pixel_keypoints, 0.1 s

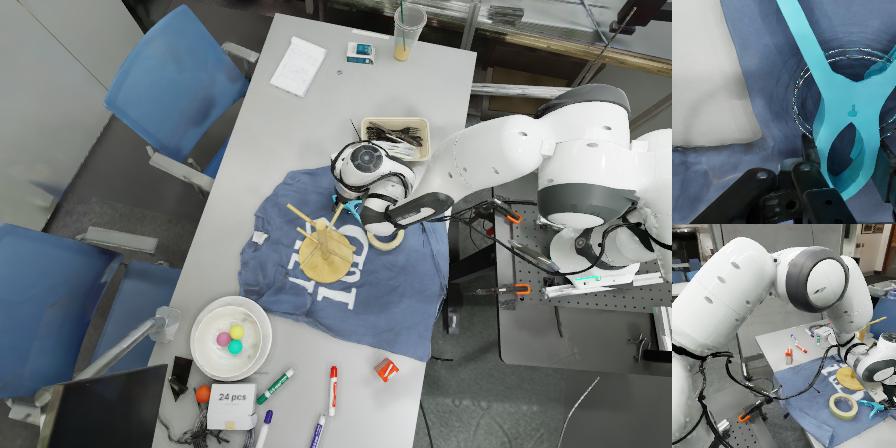R 14 -75 1102, -16 20 97, -41 88 -25, 34. Camera 1059, 0 -28 -96

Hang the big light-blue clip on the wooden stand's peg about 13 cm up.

R513446494506459491504468499
